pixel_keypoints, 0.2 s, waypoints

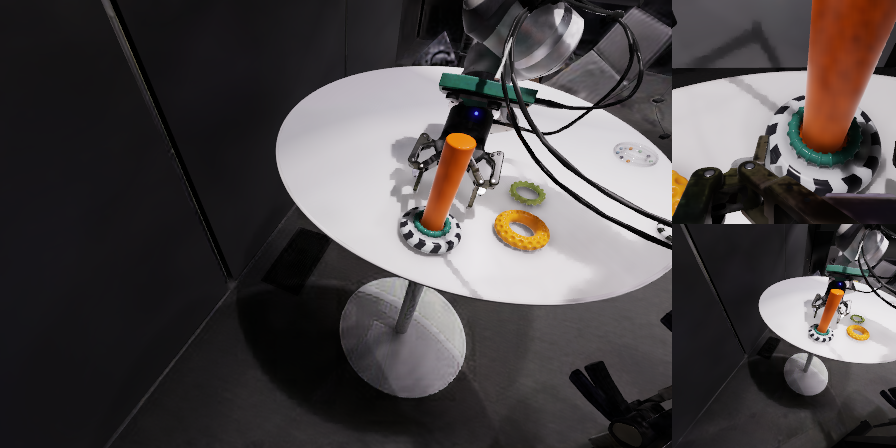R 180 -41 554, -36 93 -8, -90 -32 30, 88. Camera 431, 0 -69 -73

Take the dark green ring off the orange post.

R623380504633488504572459502
